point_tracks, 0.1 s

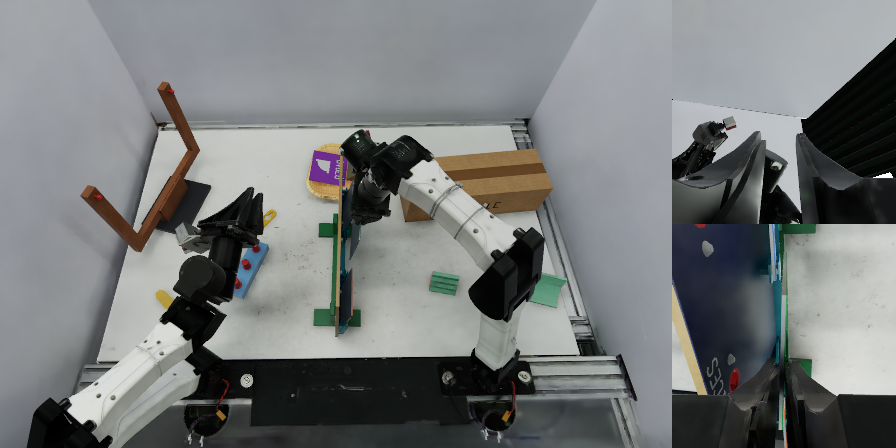R 55 -14 886, -13 20 97, 98 17 10, 3. L -162 -51 777, 11 -93 35, -45 -36 -82, 23. Camera 959, -2 -51 -86
0: (373.2, 204.0, 0.769)
1: (356.0, 216.7, 0.885)
2: (366.2, 218.5, 0.887)
10: (239.3, 257.7, 0.735)
11: (243.9, 192.4, 0.759)
12: (258.1, 201.8, 0.795)

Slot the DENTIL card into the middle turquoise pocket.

0: (372.6, 205.9, 0.772)
1: (357.2, 219.6, 0.888)
2: (366.2, 221.0, 0.889)
10: (238.8, 257.6, 0.734)
11: (243.1, 192.0, 0.757)
12: (257.6, 201.3, 0.793)
